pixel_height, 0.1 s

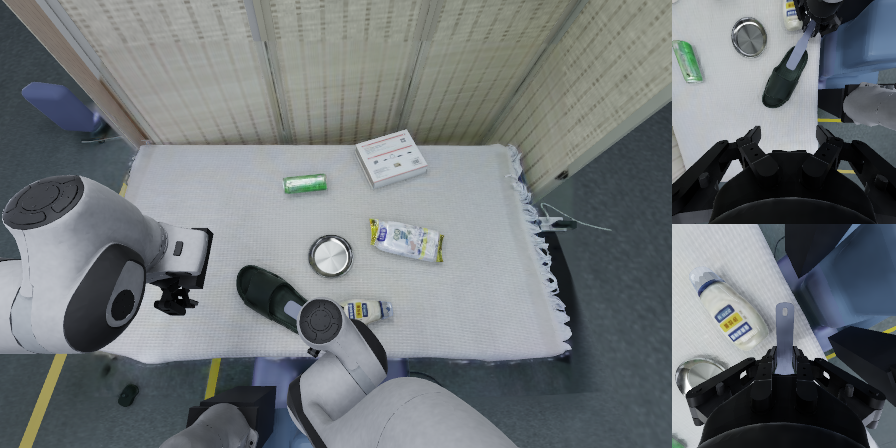R -14 813 37, 1 100 0, -50 1 -86, 24. L -269 582 122, 3 100 -3, -1 -3 -100, 85. Camera 887, 1 92 39, 100 -1 0

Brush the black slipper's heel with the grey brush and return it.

R325332060500500502476
